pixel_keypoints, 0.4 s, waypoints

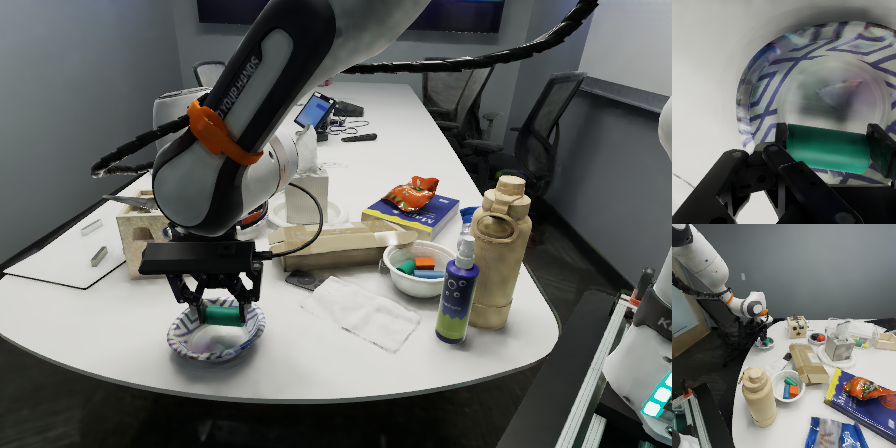R -180 148 631, 0 89 46, -100 2 -2, 60. Camera 467, 3 -90 -44

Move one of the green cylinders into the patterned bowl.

R377555516397650511373649512
